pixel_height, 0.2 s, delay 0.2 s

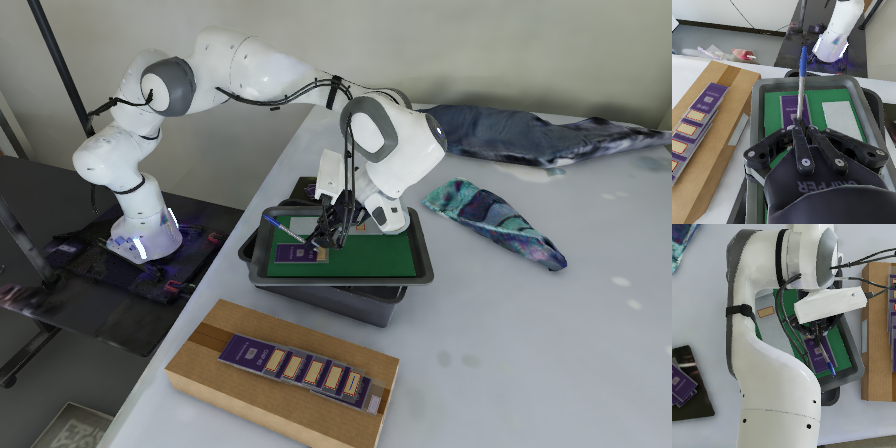R -50 556 612, -65 76 5, 7 -1 100, 7. Camera 714, 0 64 77, 100 0 0

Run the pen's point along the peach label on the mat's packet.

R311235157500502500493
